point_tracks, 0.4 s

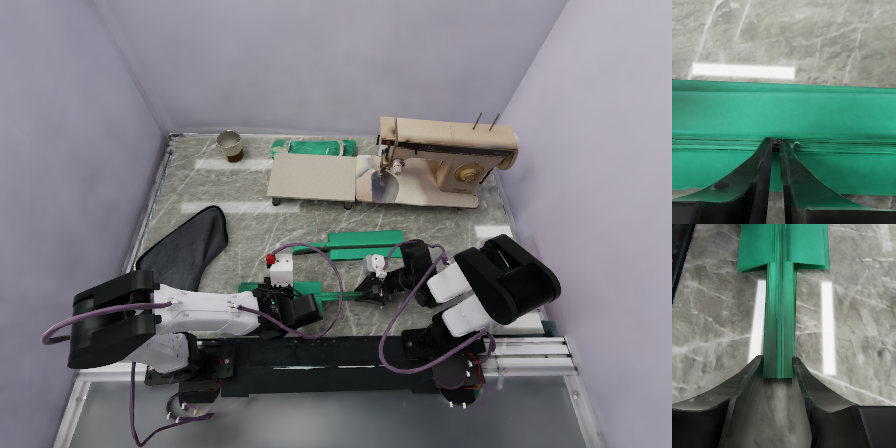R 58 185 868, -95 21 23, -6 -85 53, 25. L -150 186 845, -14 -31 94, 99 0 14, 10. Camera 861, 2 -51 -86
0: (402.8, 286.0, 0.841)
1: (358.6, 301.7, 0.856)
2: (357.0, 285.6, 0.880)
10: (276.6, 323.2, 0.732)
11: (284.1, 295.5, 0.847)
12: (272.4, 295.9, 0.842)

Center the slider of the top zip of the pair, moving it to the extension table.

0: (402.5, 285.6, 0.842)
1: (357.9, 297.1, 0.862)
2: (357.1, 289.8, 0.872)
10: (274.5, 323.1, 0.726)
11: (281.0, 295.7, 0.841)
12: (273.1, 296.0, 0.838)
